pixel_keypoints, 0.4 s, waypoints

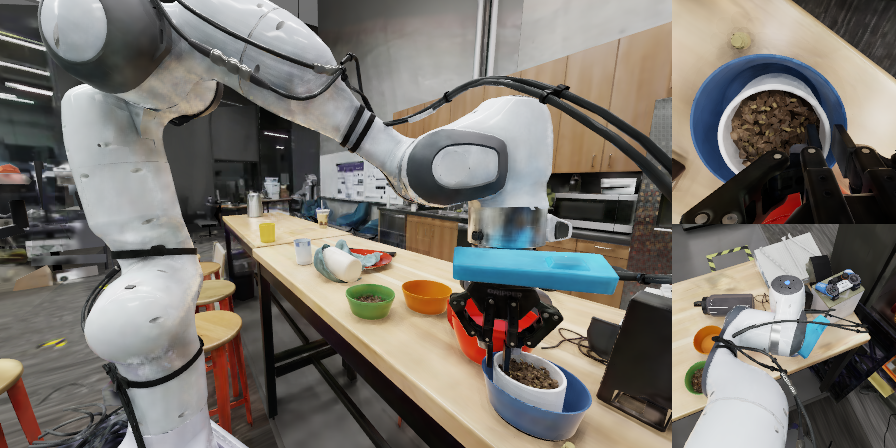R 228 190 380, 3 99 14, -90 -3 43, 17. Camera 320, -3 -99 -15

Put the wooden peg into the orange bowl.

R669581495680708497646696501
